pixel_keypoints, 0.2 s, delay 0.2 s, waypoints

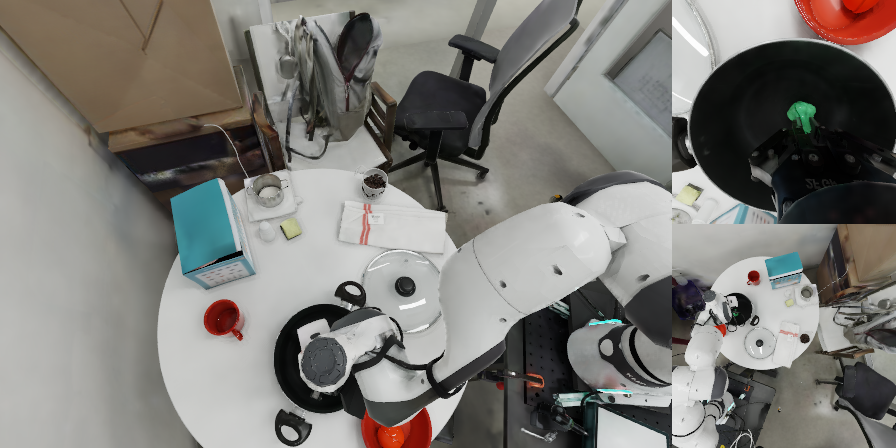R -22 360 768, 0 45 89, -39 82 -42, 20. Camera 903, 1 -46 -89

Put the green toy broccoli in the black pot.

R490713500493710495490722506
